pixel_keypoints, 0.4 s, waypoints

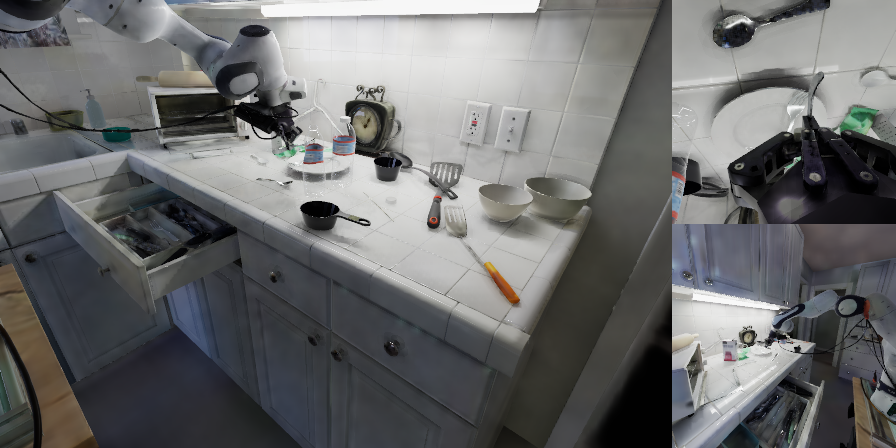R -140 -238 1085, 13 57 81, -76 -47 45, 3. Camera 396, 1 -88 -47

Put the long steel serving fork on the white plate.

R460341519473390517471387515
